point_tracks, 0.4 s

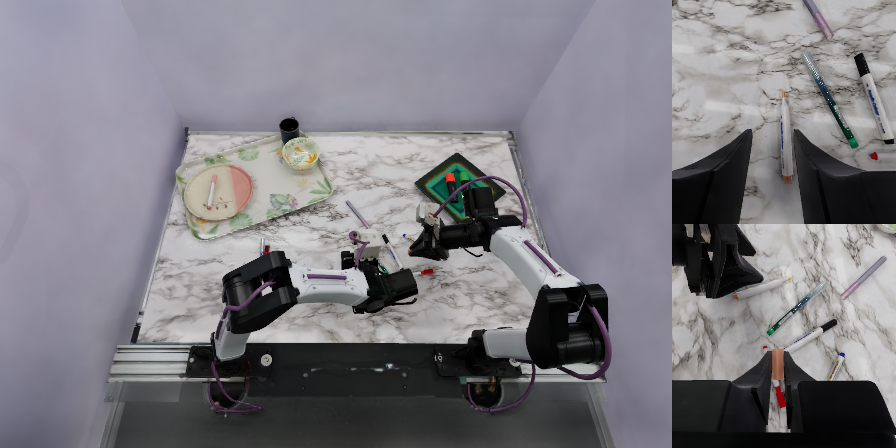R 194 65 932, -86 15 49, 15 -85 51, 11. L 47 109 973, -18 -47 86, 98 -9 15, 40. Camera 966, 1 -50 -87
0: (462.0, 243.9, 0.873)
1: (412.9, 255.3, 0.924)
2: (413.4, 244.3, 0.940)
10: (364.9, 294.5, 0.869)
11: (365.0, 264.2, 0.978)
12: (342.5, 266.8, 0.968)

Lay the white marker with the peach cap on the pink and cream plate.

0: (461.9, 243.9, 0.873)
1: (413.0, 253.2, 0.927)
2: (413.3, 246.2, 0.937)
10: (368.1, 292.6, 0.867)
11: (369.4, 261.7, 0.973)
12: (346.3, 264.9, 0.967)
